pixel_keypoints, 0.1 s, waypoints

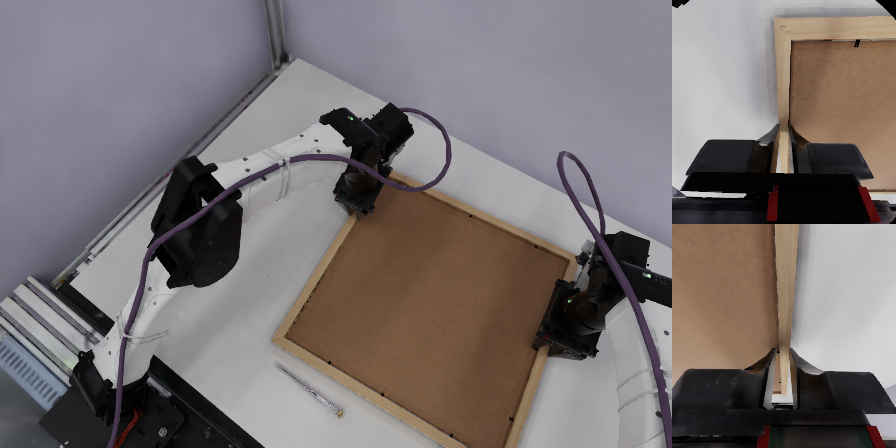R 351 200 719, 6 37 93, 86 45 -24, 22. L 41 -27 832, 13 24 96, 87 44 -23, 15. Camera 756, 0 -45 -89

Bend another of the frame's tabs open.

R741666505701675500713685508 L512465525519499522510492518
